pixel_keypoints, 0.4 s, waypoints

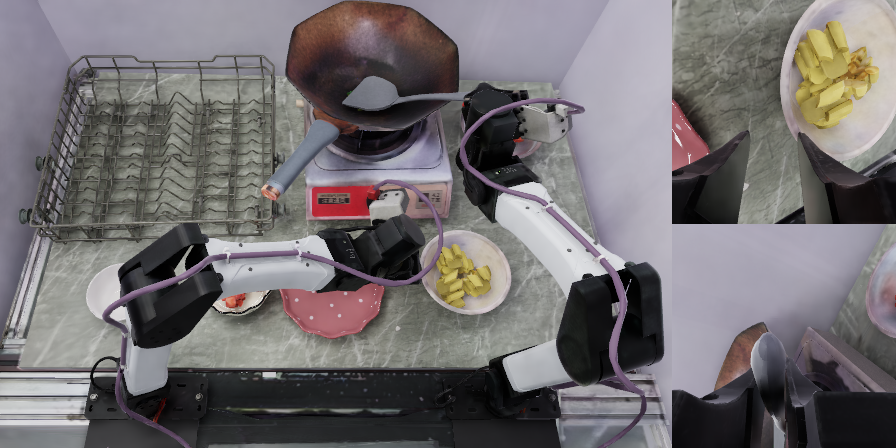R 259 -227 906, 44 -70 56, 36 71 60, 13. L 130 82 954, 47 -9 88, 88 -6 -48, 37. Camera 956, 4 -48 -87

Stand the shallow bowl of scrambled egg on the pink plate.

R625367516643293514645307507 L550577511593557506562562510
